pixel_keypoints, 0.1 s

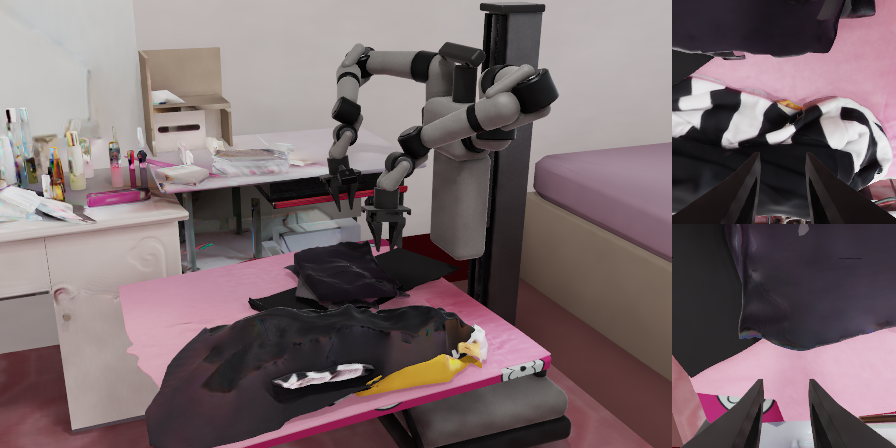R 24 -47 2005, 15 97 20, -97 19 -18, 29. L 112 51 1722, -2 99 17, 97 -2 24, 29. Camera 825, 0 -94 -34

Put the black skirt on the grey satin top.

R501406500518469500498475499 L551457496560534496538536495
